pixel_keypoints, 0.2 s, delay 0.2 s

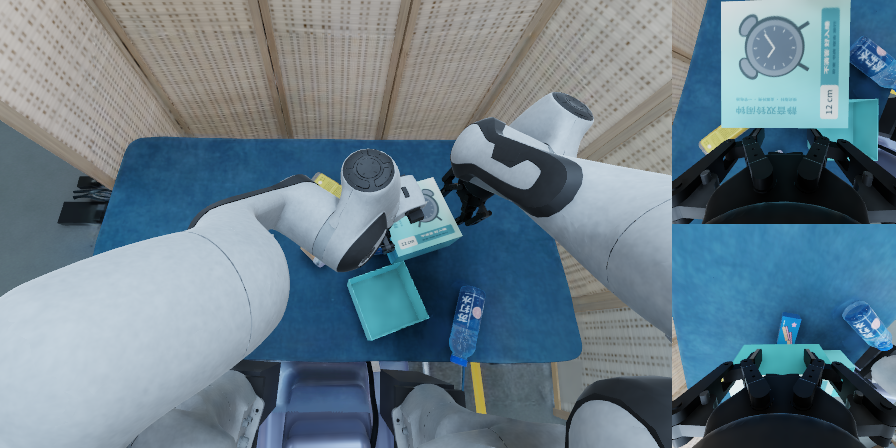R 279 -39 732, -23 42 88, 32 88 -34, 67. L 101 14 706, 18 26 95, 32 89 -31, 66. Camera 857, 1 -36 -93

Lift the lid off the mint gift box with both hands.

R639368612601395593617436591 L567401610574454592562416589
